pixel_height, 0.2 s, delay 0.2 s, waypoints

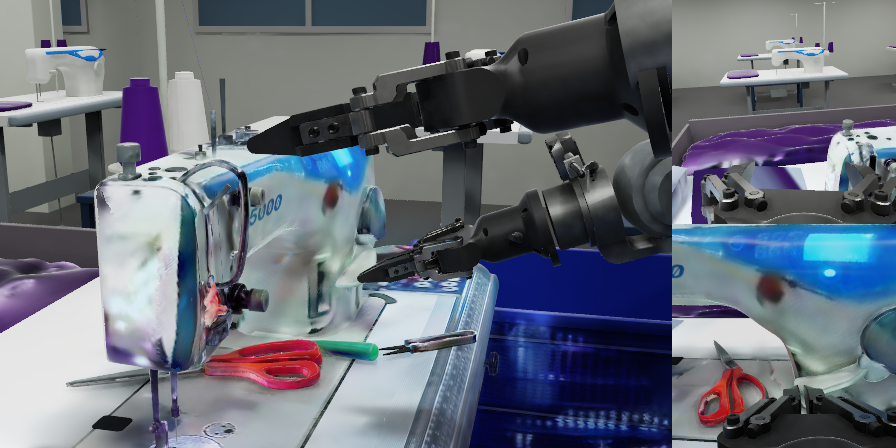R 32 255 825, -93 34 14, 15 0 99, 8. L -21 60 451, -90 24 37, 39 3 92, 89. Camera 327, 0 23 97, 100 0 0

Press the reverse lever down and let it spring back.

R396227119506504513573
